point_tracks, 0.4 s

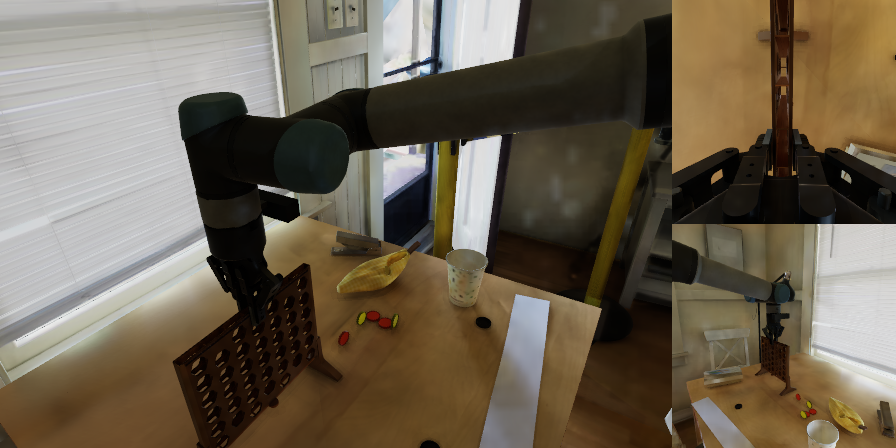R -123 125 612, 6 88 47, 81 23 -54, 15. Camera 633, -6 -88 -47
0: (237.3, 238.7, 0.556)
1: (243.0, 305.6, 0.622)
2: (259.9, 313.8, 0.603)

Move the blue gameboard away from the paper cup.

0: (237.0, 238.9, 0.556)
1: (235.3, 302.0, 0.631)
2: (268.0, 318.0, 0.595)
